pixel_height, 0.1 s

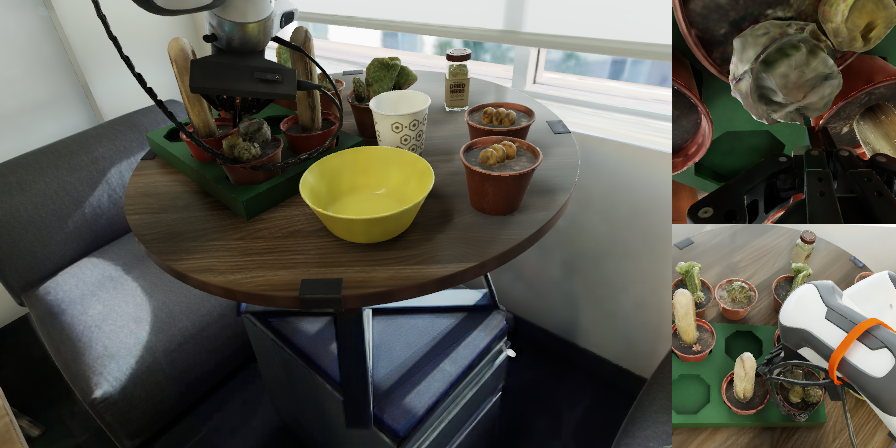R -198 297 717, -29 88 37, -96 -25 -15, 4. Camera 379, -7 59 80, 99 11 0

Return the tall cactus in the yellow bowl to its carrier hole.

R240123075501498498496
